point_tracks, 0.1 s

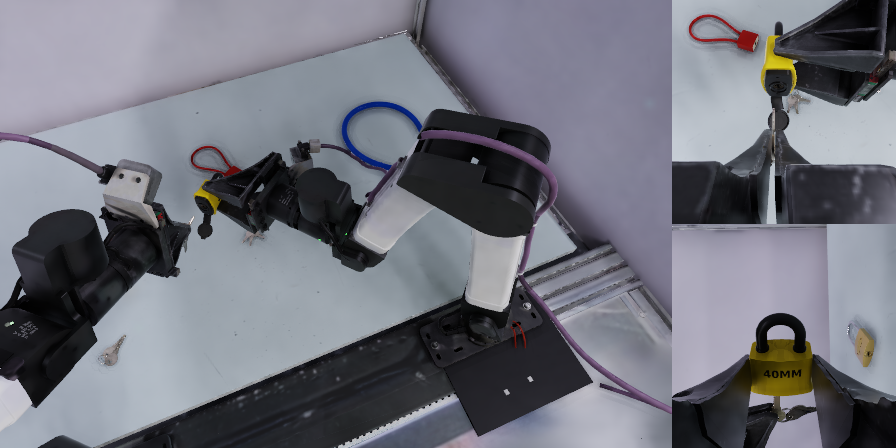R -187 -48 663, -87 -41 28, 2 52 85, 43. L -224 5 607, 27 -58 77, 96 23 -17, 2. Camera 700, -1 -51 -86
0: (280.8, 224.9, 0.630)
1: (212.1, 181.3, 0.636)
2: (222.7, 204.8, 0.690)
10: (126.6, 284.5, 0.514)
11: (187.8, 229.0, 0.605)
12: (174.4, 225.6, 0.609)

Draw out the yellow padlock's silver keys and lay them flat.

0: (280.8, 224.9, 0.630)
1: (215.9, 189.8, 0.655)
2: (219.2, 197.2, 0.672)
10: (125.4, 289.1, 0.515)
11: (186.9, 233.9, 0.606)
12: (174.5, 230.6, 0.609)
